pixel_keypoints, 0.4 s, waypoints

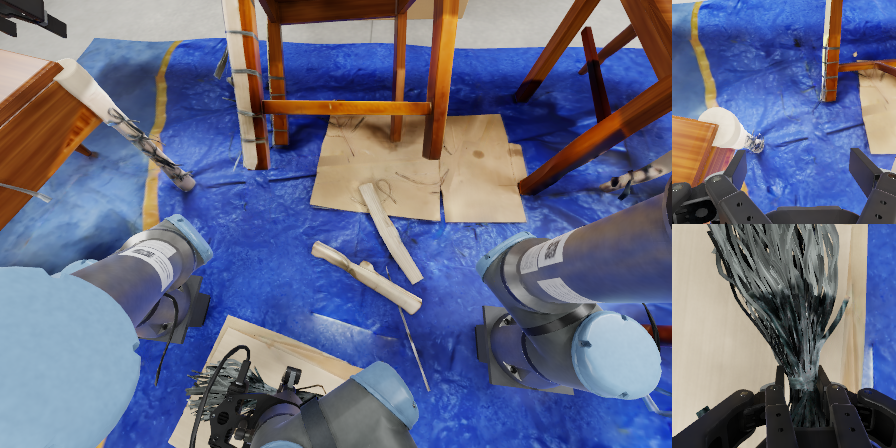R -107 342 519, -19 31 93, 26 -90 36, 28. L -471 -308 420, 13 -10 99, 99 10 -12, 88. Camera 812, -5 -38 -92

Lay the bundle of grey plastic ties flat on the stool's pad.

R447792597445768587448752567
